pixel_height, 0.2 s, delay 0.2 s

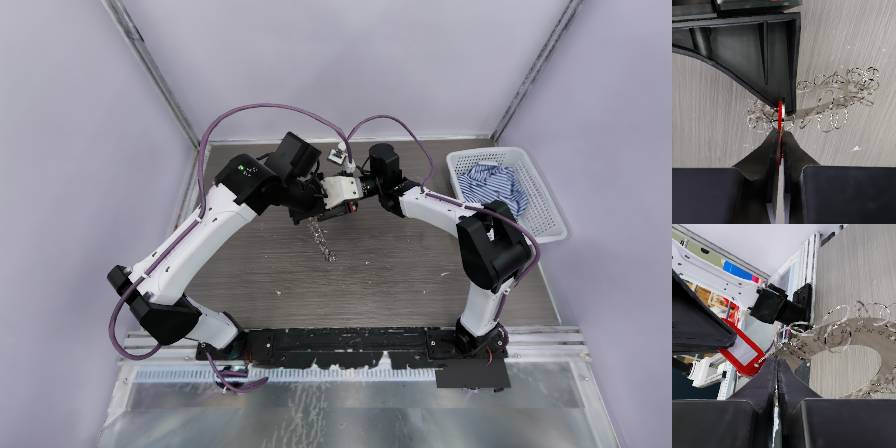R -52 627 383, -96 6 -29, -12 82 56, 2. L -63 583 366, 45 84 31, 19 25 -95, 3. Camera 856, -2 87 49, 100 3 0

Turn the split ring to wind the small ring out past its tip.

R322213226499500500498 L315211272502499500497
